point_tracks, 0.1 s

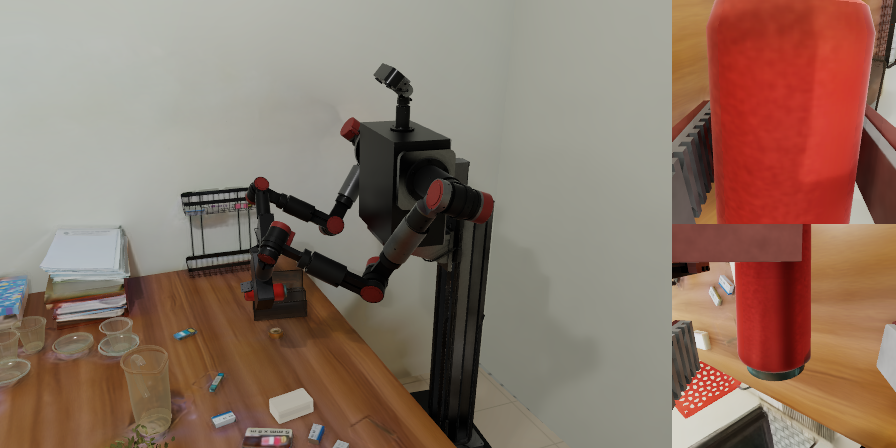R -199 141 1752, 13 91 -40, -18 42 89, 69. L -224 202 1710, -19 42 89, -17 -90 39, 43. Base. Head -6 51. Camera 978, 0 -94 -34
0: (265.6, 234.7, 1.801)
1: (270.3, 266.3, 1.712)
2: (267.8, 276.9, 1.792)
10: (262.1, 279.8, 1.604)
11: (257.4, 283.4, 1.723)
12: (260.0, 304.1, 1.698)
base: (0.000, 0.000, 0.000)
head: (-0.104, 0.891)

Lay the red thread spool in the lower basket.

0: (265.2, 238.1, 1.790)
1: (269.7, 269.8, 1.701)
2: (267.2, 280.5, 1.781)
10: (262.0, 279.8, 1.604)
11: (258.2, 290.4, 1.714)
12: (259.0, 297.0, 1.706)
head: (-0.104, 0.888)
